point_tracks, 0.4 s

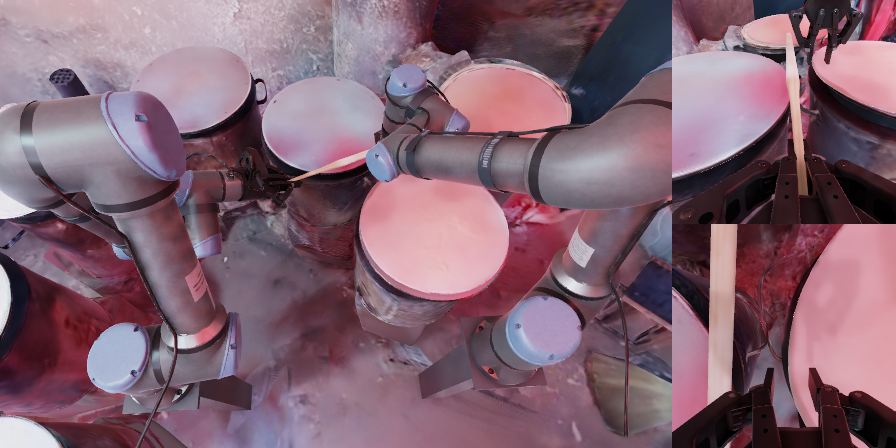R 146 -152 1080, 0 47 88, 53 75 -40, 36. L -104 -110 1043, 78 -11 62, 45 79 -42, 7. Camera 1715, 0 -47 -88
0: (395.2, 139.7, 0.974)
1: (383.5, 161.5, 1.091)
2: (395.4, 175.6, 1.069)
10: (255.6, 184.8, 0.969)
11: (298.7, 186.3, 1.037)
12: (294.6, 178.8, 1.049)

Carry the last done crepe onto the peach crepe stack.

0: (397.7, 142.9, 0.988)
1: (385.8, 164.2, 1.105)
2: (397.6, 178.2, 1.082)
10: (255.5, 184.7, 0.969)
11: (298.1, 185.3, 1.038)
12: (295.0, 179.6, 1.047)
